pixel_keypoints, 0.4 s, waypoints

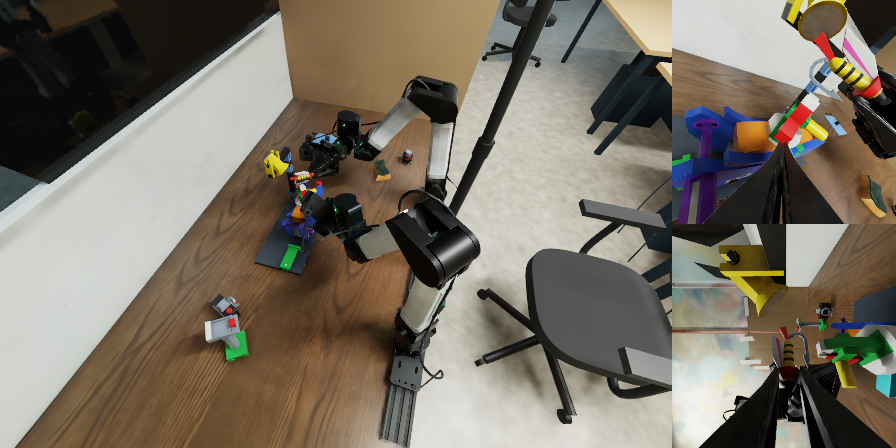R -68 -147 832, -57 65 -50, -2 60 80, 21. L -71 -51 853, -62 -42 67, 58 -82 2, 0. Camera 782, 0 -62 -79

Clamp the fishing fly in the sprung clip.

R501393500476419506477431497 L500499504477470503473478503
